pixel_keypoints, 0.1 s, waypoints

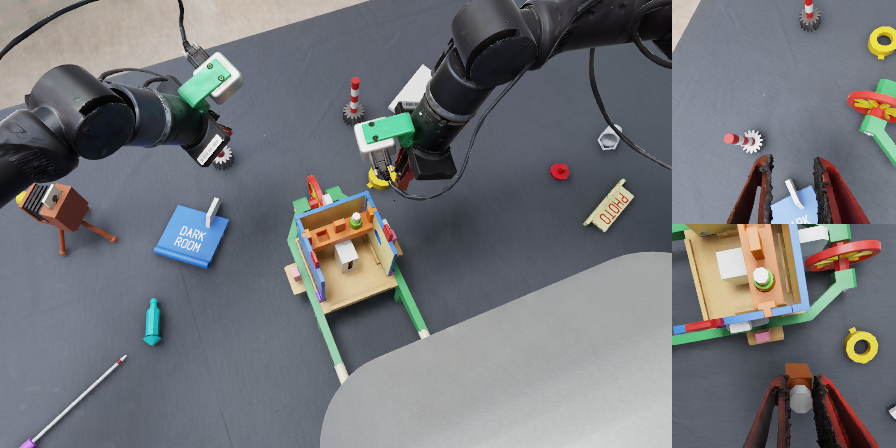R 94 -71 644, -26 44 86, -19 -89 41, 11. L -160 -132 646, 30 -14 94, 68 72 -10, 21. Camera 783, 0 -41 -91

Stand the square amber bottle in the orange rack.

R539383472512475478506455471 L327346500394373499372338501
